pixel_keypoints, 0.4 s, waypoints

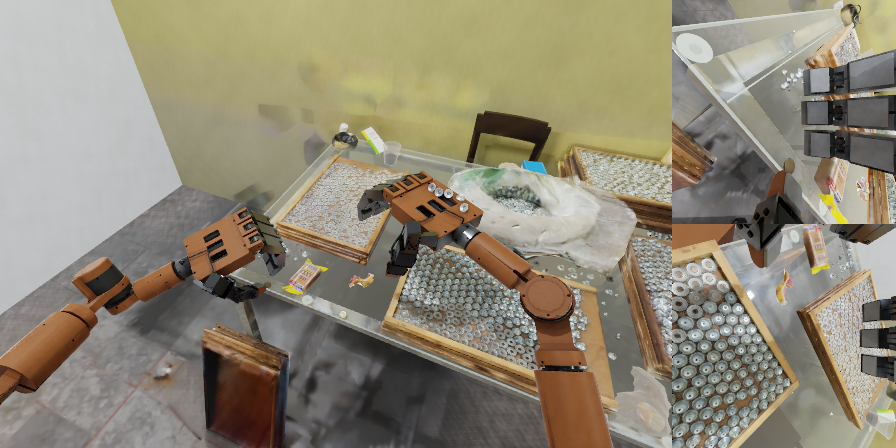R 128 63 705, -6 82 57, -32 52 -79, 114, tips -129 -30 147, -225 -161 108, -202 -193 106, -176 -221 96. L -176 133 791, 14 64 76, 29 -76 58, 35, tips -134 62 126, -131 104 125, -107 130 126, -81 152 113. Base. Camera 649, 0 -74 -67

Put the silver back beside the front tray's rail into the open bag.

R573462514t500500500i501501500m501500500r500500500 L412538500433568497425592503t500500500i500500500m500500500r500500500 B499501500
